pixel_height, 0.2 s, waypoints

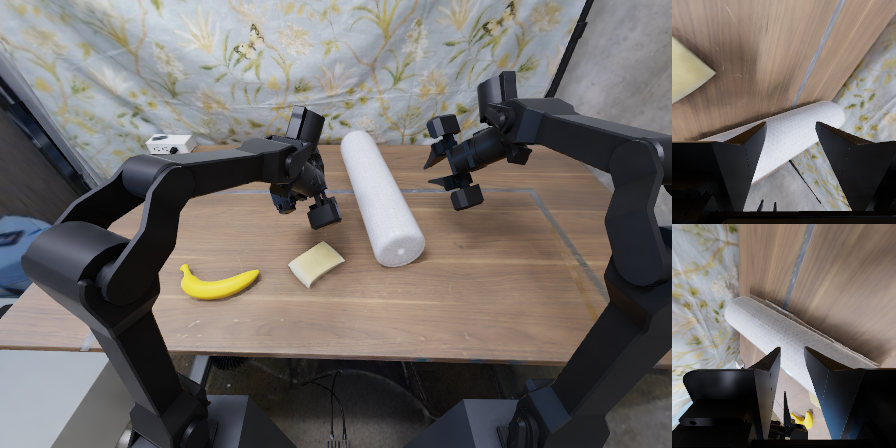R 202 375 513, -38 75 53, 30 65 -70, 27. L -32 413 506, 27 74 62, -31 -54 78, 57. Camera 542, -1 72 69, 100 2 0

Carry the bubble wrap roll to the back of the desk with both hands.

R425161160521491495484 L331175145517511507492
